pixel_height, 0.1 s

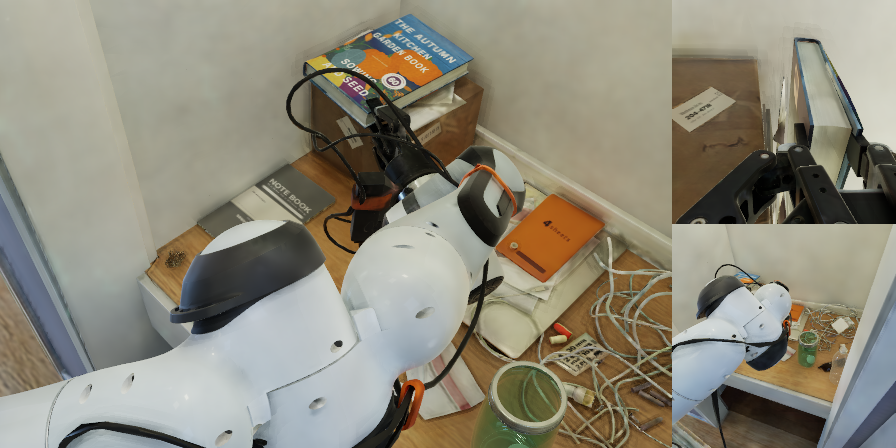R 58 706 879, -38 -11 92, 5 -99 -10, 32. Camera 915, 0 74 68, 100 0 0

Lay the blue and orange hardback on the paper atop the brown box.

R375118196501500499475
